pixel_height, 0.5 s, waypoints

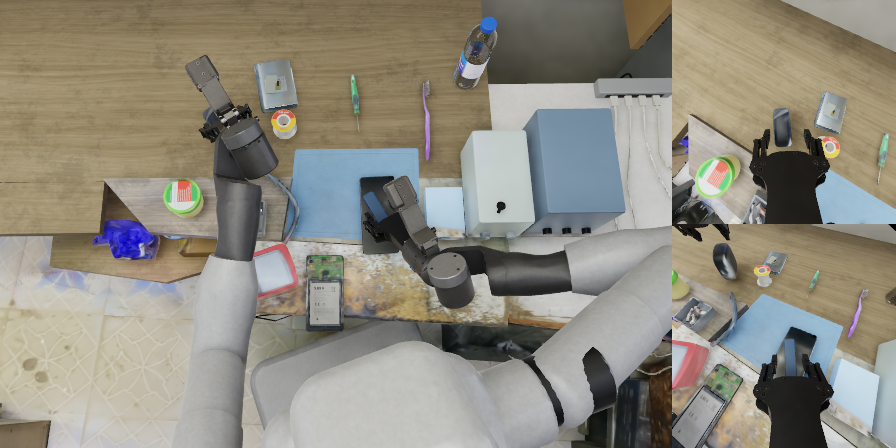R 87 1082 321, -36 67 65, 87 0 49, 46. L -215 1032 492, -33 76 56, 86 -1 51, 63. Camera 1142, 0 96 26, 100 0 0

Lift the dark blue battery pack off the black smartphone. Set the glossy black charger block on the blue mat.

R382213057499500500499 L223119111500500501499
